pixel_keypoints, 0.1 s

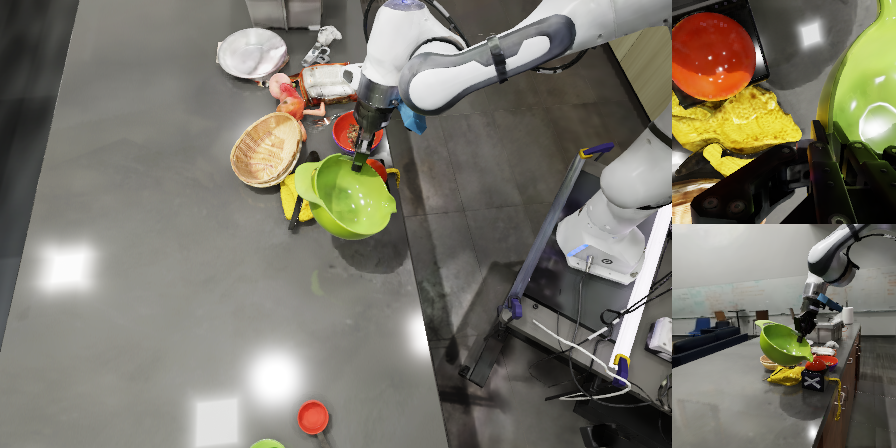R 47 -129 982, -20 69 69, -14 68 -72, 5. Camera 1033, 0 -45 -89

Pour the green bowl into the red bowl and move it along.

R530365477523430479522438484
